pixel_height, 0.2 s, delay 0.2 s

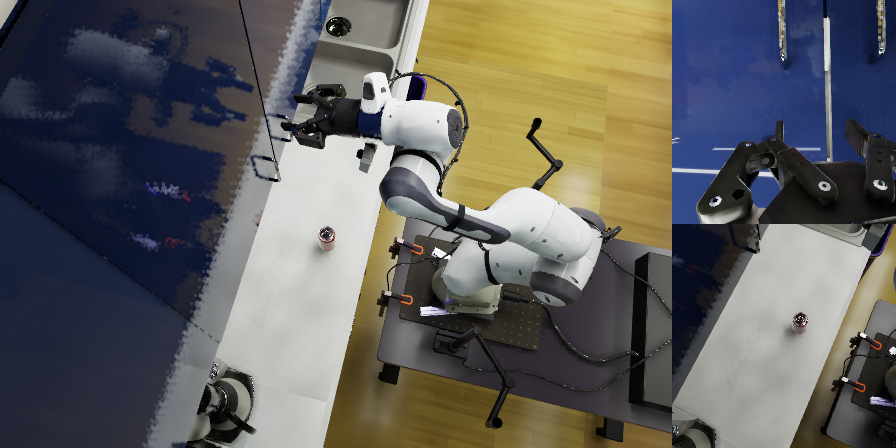R -91 910 604, -89 33 32, -34 0 -94, 68. Camera 1711, 0 93 37, 100 0 0

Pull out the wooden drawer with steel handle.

R337141686487502482499
